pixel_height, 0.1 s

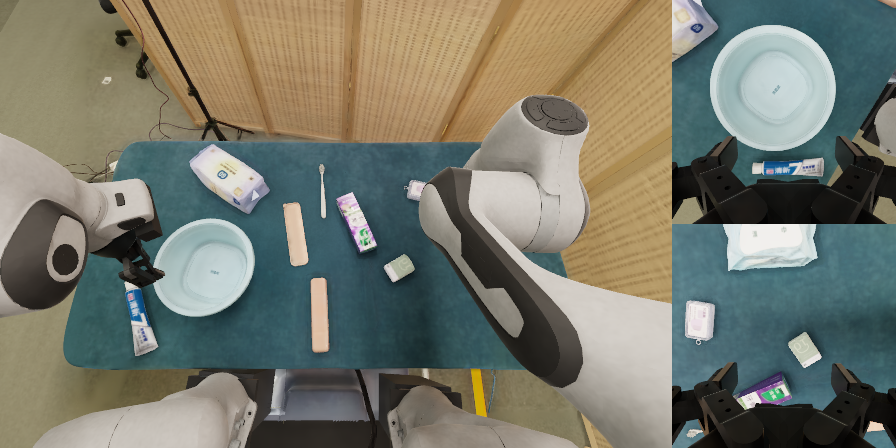R 242 590 241, 1 100 2, -9 2 -100, 85. L -348 559 162, -1 100 1, 42 1 -91, 85. Camera 857, 0 93 37, 100 0 0

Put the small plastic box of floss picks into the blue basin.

R447213246500502500500 L140262287500482500500
